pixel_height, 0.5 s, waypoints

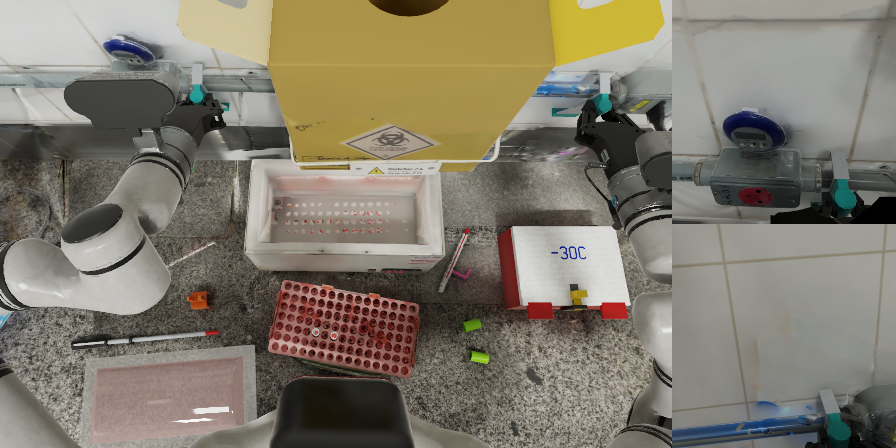R 384 540 336, 7 35 94, 100 3 -8, 19. L -195 527 342, -3 57 82, 100 1 3, 19. Camera 845, 0 96 29, 100 0 0

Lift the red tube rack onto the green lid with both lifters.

R588114283500500500481 L205106295500500500481
